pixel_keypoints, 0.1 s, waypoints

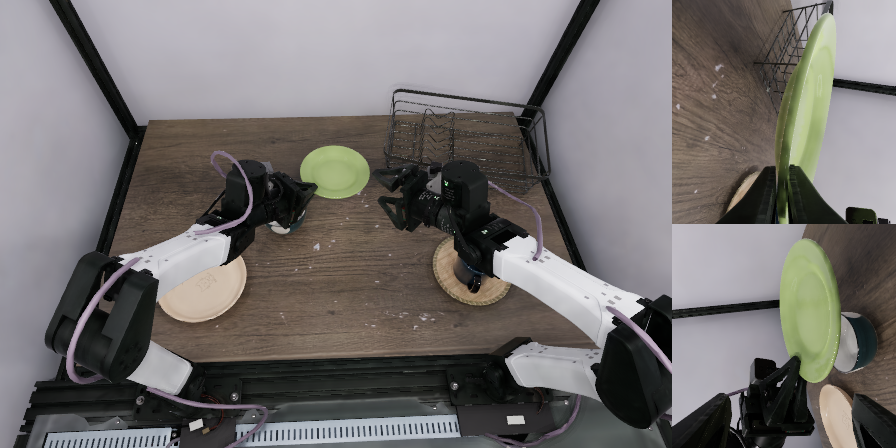R 89 -70 789, -69 -37 62, 22 71 67, 62. L -52 -73 855, 66 -34 67, 26 -73 -63, 5. Camera 860, 1 -54 -84

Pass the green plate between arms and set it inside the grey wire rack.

R597478500542420499549471503 L431475486476439486474450483
